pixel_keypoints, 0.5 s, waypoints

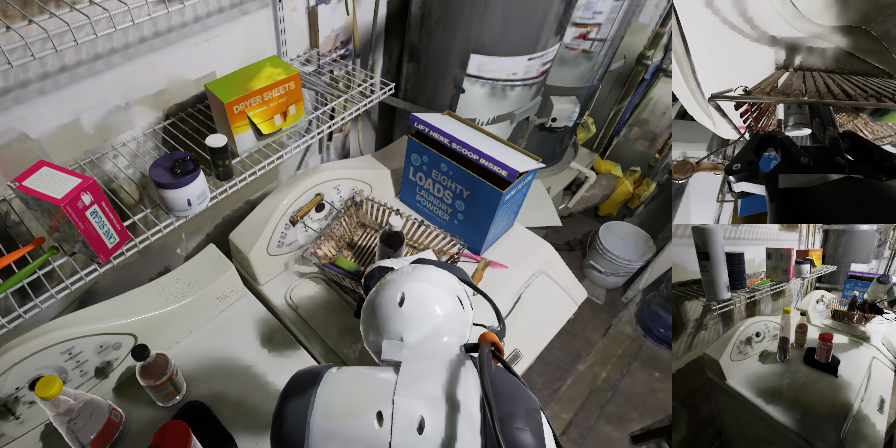R 167 124 1000, 28 8 96, -90 -34 29, 59. Camera 908, 0 -66 -75

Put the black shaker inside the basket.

R568555440589566450557550446
